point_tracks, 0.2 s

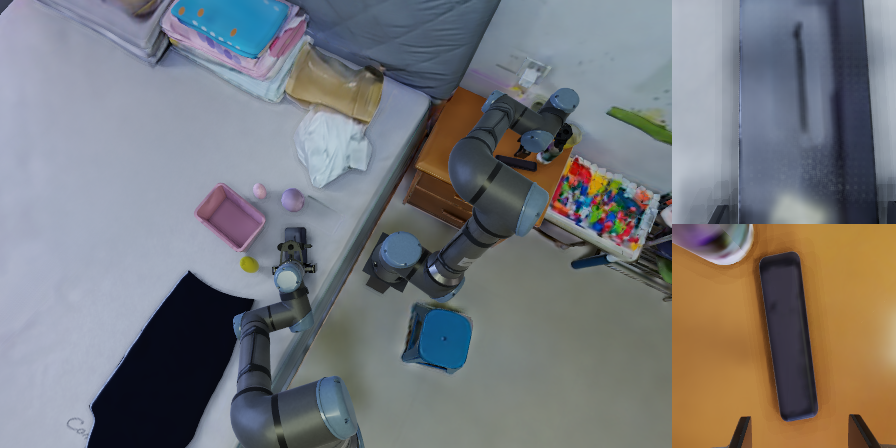R 658 -273 1472, 0 27 96, -33 91 -25, 58. L -140 149 1443, -2 -1 100, 100 -4 1, 87. Camera 1445, 0 -27 -96
0: (534.8, 131.8, 1.356)
1: (521.5, 138.8, 1.481)
2: (516.7, 157.4, 1.462)
10: (293.2, 270.4, 1.323)
11: (311.5, 265.6, 1.444)
12: (281.0, 267.0, 1.442)

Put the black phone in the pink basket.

0: (534.8, 131.9, 1.356)
1: (521.5, 138.9, 1.482)
2: (516.7, 157.4, 1.462)
10: (293.6, 270.7, 1.328)
11: (311.3, 266.1, 1.449)
12: (282.0, 267.4, 1.447)
